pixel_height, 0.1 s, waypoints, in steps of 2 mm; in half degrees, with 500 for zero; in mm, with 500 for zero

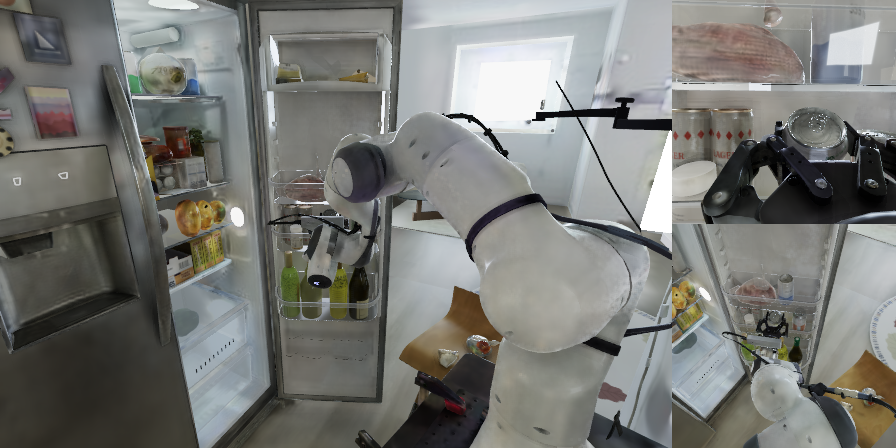R -18 355 1160, 7 -28 96, 100 -2 -8, 67. Camera 1384, 0 32 95, 100 0 0

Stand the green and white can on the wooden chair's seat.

R327210530536496500460
